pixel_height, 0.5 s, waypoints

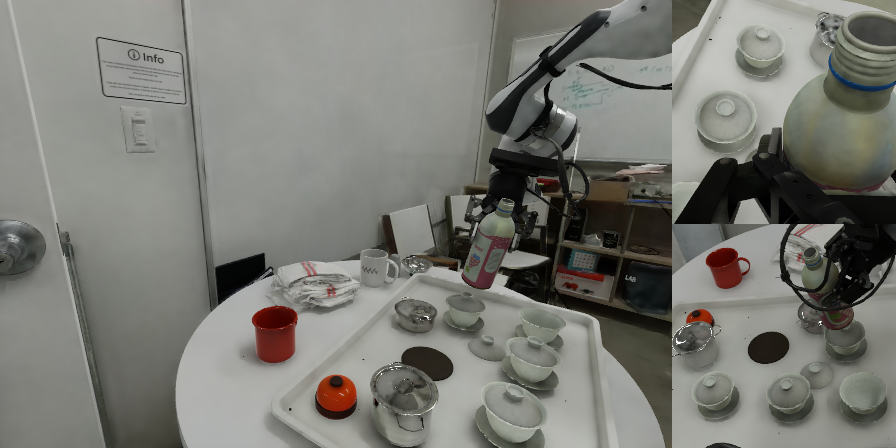R 323 205 635, -42 66 -62, -90 -19 40, 67. Camera 435, 0 26 97, 100 -2 0

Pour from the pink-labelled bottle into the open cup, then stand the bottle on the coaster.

R515247215519499507460
